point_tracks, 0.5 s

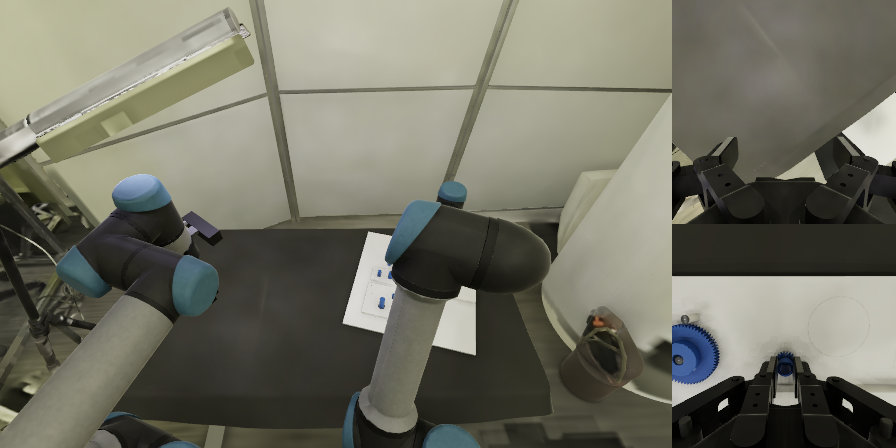R 332 108 1176, 2 69 72, 96 18 -20, 14. L -303 143 771, 4 67 74, 78 44 -44, 85. Camera 970, -2 -69 -72
0: (441.3, 232.2, 1.089)
1: (429.2, 255.1, 1.179)
2: (439.4, 257.1, 1.173)
10: (178.7, 256.0, 0.682)
11: (213.8, 301.5, 0.748)
12: (185.0, 276.7, 0.794)

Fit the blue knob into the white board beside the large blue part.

0: (441.1, 229.4, 1.083)
1: (431.0, 253.1, 1.171)
2: (437.1, 254.2, 1.167)
